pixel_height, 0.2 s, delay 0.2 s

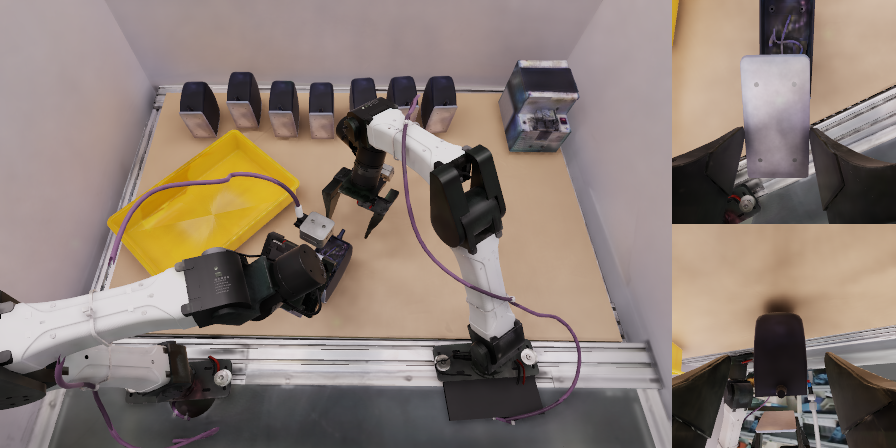R 21 755 407, -17 93 -33, 89 -1 -46, 88. L -73 668 242, 28 77 57, 89 2 -46, 60. Camera 842, -1 88 47, 100 1 0

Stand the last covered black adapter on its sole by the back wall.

R346228075490502504501 L301283176499502499480
